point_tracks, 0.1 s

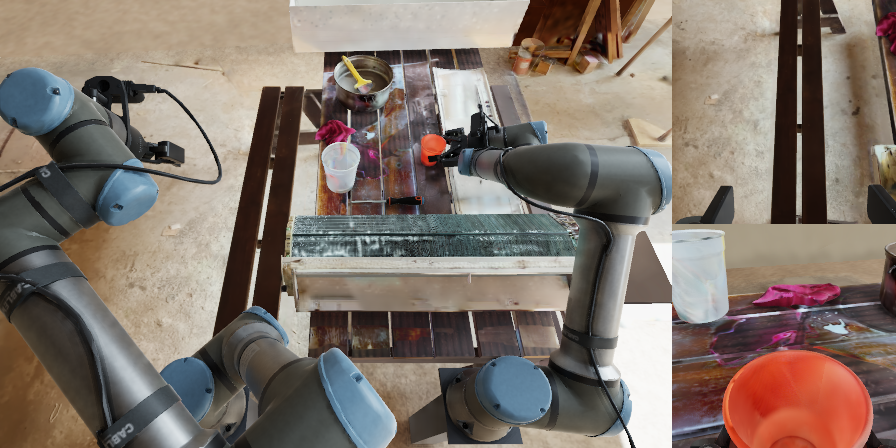R 300 -232 1251, -89 5 45, 22 -83 52, 68. L -345 -118 755, 0 5 100, 100 0 0, 87. Camera 997, 0 -52 -85
0: (470.9, 145.2, 1.196)
1: (429.8, 160.8, 1.228)
2: (432.5, 140.3, 1.274)
10: (120.9, 146.5, 0.636)
11: (183.2, 162.0, 0.755)
12: (126.9, 162.2, 0.756)

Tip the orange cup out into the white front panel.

0: (470.3, 145.7, 1.199)
1: (430.0, 156.5, 1.241)
2: (431.4, 145.4, 1.266)
